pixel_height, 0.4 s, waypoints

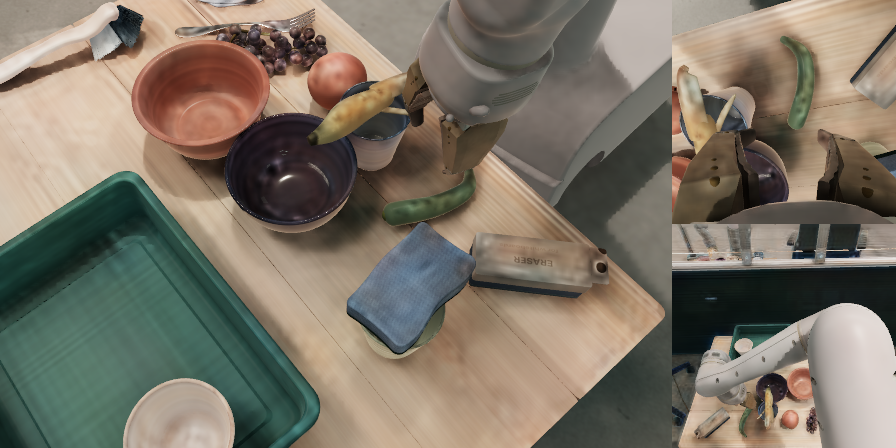R 95 469 335, -10 99 8, 43 12 -90, 74. Camera 597, 0 89 46, 100 0 0

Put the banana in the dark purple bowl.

R382075159492471487501
